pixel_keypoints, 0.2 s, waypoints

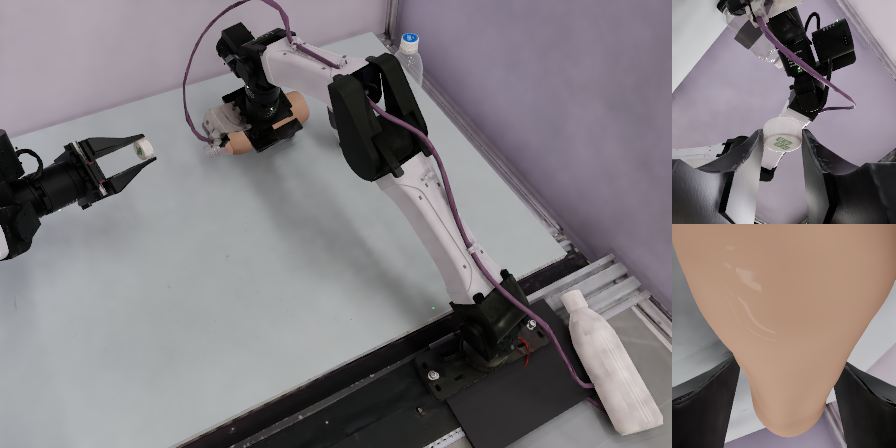R -118 -211 955, -16 24 96, -55 -83 11, 73. L -292 -107 701, 61 -46 64, -40 -88 -25, 29. Camera 700, 0 -56 -83

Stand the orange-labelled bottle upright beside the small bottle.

R444297496449359499435327494 L225442500301383505307402495
